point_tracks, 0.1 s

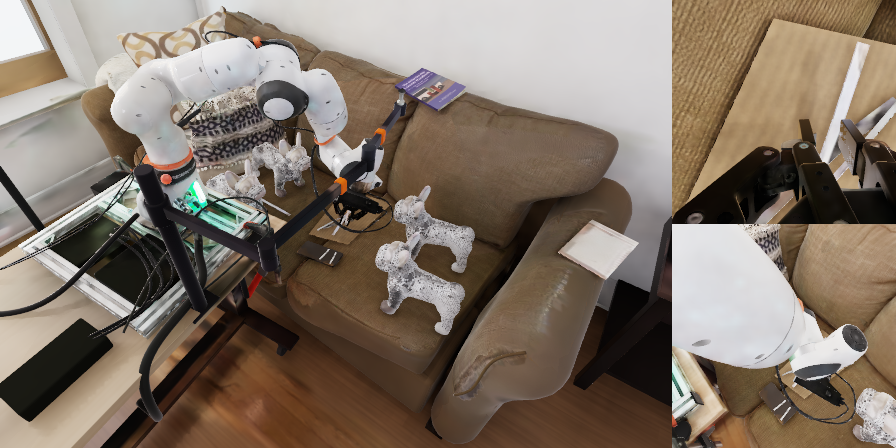R 33 -10 1522, -27 73 63, -95 -30 -5, 25. Camera 1138, 0 -70 -71
0: (354.0, 196.9, 1.446)
1: (350.3, 223.2, 1.523)
2: (339.0, 219.6, 1.521)

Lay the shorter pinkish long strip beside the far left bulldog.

0: (354.9, 198.9, 1.456)
1: (351.4, 224.7, 1.535)
2: (340.4, 221.2, 1.533)
